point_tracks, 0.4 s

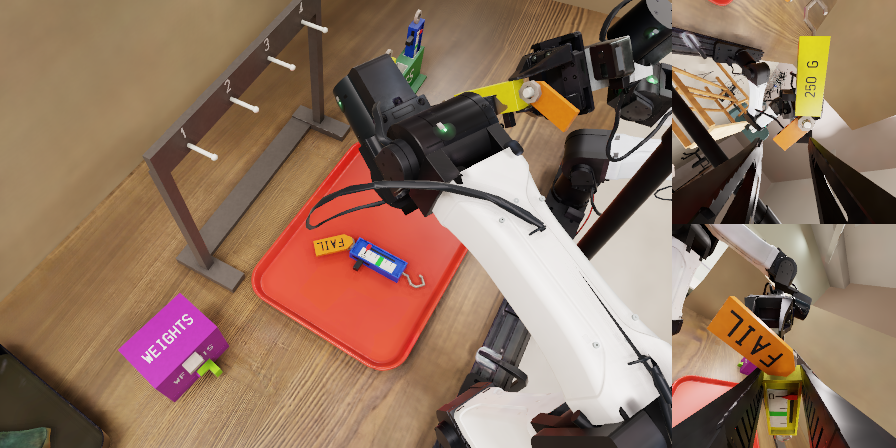R 228 -160 599, -80 37 -48, -29 -93 -23, 36. L 187 -105 556, 71 -33 62, -28 -94 -19, 47. Camera 794, 0 -51 -86
0: (577.8, 71.9, 0.656)
1: (527.0, 115.8, 0.605)
2: (518.0, 70.3, 0.592)
10: (439.8, 157.8, 0.481)
11: (494.3, 102.8, 0.549)
12: (506.8, 160.2, 0.562)

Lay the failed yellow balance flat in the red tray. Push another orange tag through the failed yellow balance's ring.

0: (575.0, 71.6, 0.655)
1: (521.0, 112.9, 0.607)
2: (512.8, 76.8, 0.597)
10: (432.9, 184.6, 0.460)
11: (465.4, 135.6, 0.553)
12: (462.8, 193.9, 0.571)
